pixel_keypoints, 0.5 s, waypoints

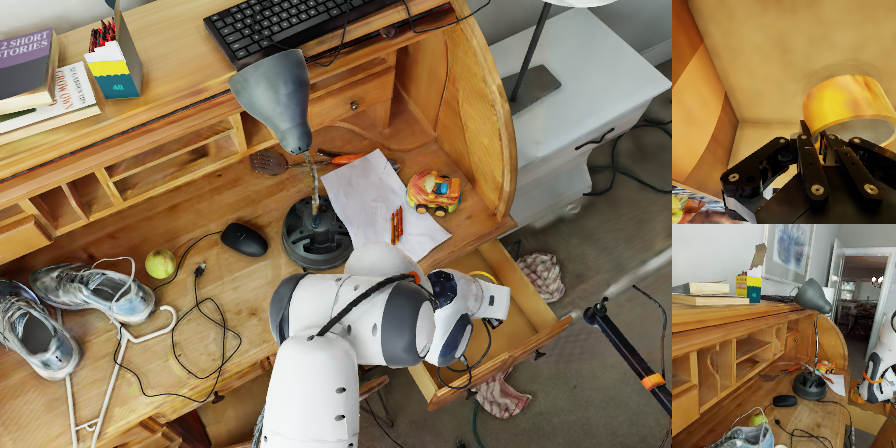R 349 182 1339, 49 20 85, -48 -75 45, 11. Camera 1311, 0 -49 -87

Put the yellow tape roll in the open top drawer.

R634617517652627519647616515
